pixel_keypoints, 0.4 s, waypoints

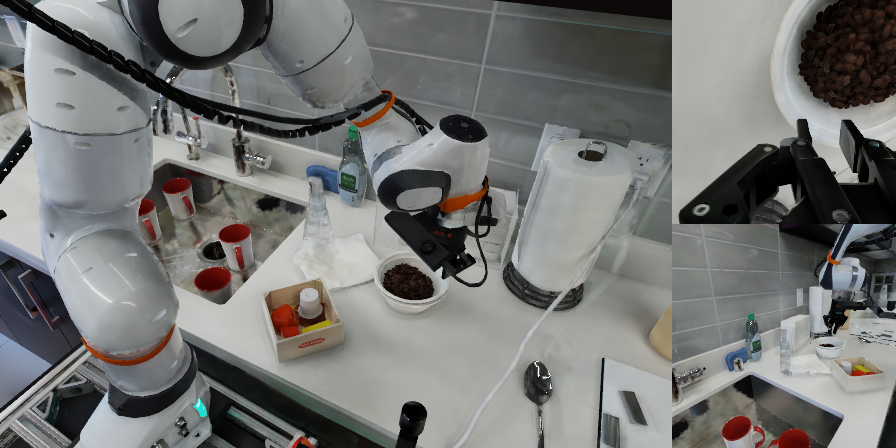R 212 89 893, 8 67 74, -52 -60 61, 28. Camera 733, 0 -78 -63

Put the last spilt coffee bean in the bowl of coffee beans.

R625500532635560537612540534
